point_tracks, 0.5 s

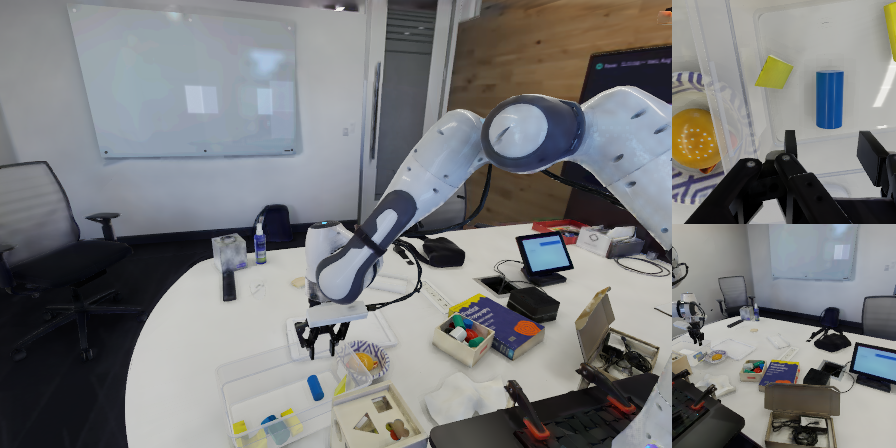R -35 329 835, -2 96 28, -95 7 -30, 49. Camera 720, 3 -93 -36
0: (322.5, 311.3, 0.802)
1: (335.1, 350.3, 0.845)
2: (309.0, 355.5, 0.824)

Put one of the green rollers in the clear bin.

0: (383.5, 268.9, 0.806)
1: (391.0, 311.4, 0.846)
2: (364.9, 311.2, 0.838)
